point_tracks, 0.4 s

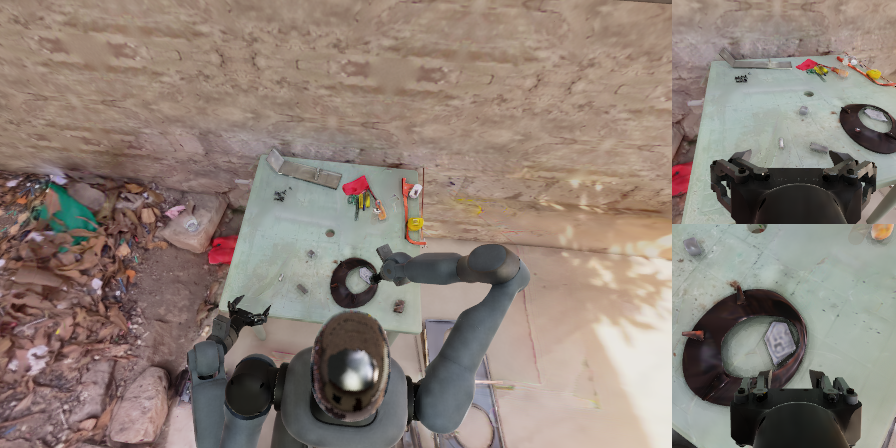R 167 220 1452, -13 28 95, 90 -37 23, 51. L -278 271 1283, 31 -37 88, 93 31 -20, 103. Camera 1430, 2 -51 -86
0: (385.4, 274.2, 1.338)
1: (369.9, 282.4, 1.443)
2: (385.4, 275.2, 1.460)
10: (239.2, 320.6, 1.178)
11: (273.2, 306.3, 1.271)
12: (242.4, 294.2, 1.296)

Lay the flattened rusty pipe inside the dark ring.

0: (391.9, 285.5, 1.315)
1: (376.8, 290.3, 1.426)
2: (394.0, 287.4, 1.434)
